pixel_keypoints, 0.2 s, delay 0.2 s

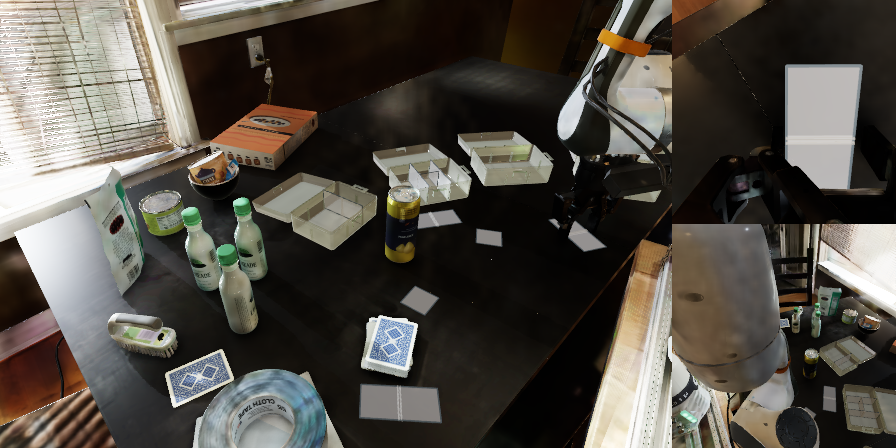R 487 13 847, 4 81 59, -97 17 -18, 60. Camera 546, -3 -80 -60

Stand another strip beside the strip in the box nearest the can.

R759433501757504502720515501
